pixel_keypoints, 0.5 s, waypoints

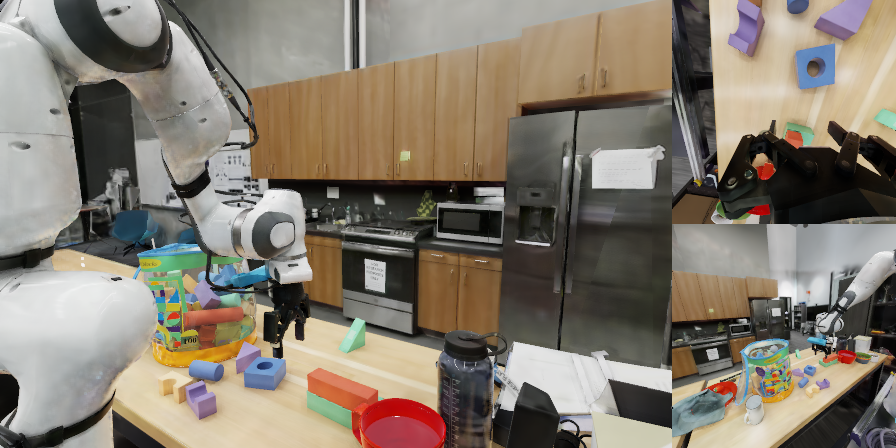R -101 270 815, 2 99 13, 41 -13 90, 88. Camera 490, -3 -99 -14

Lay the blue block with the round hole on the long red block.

R433606562423699559446666564
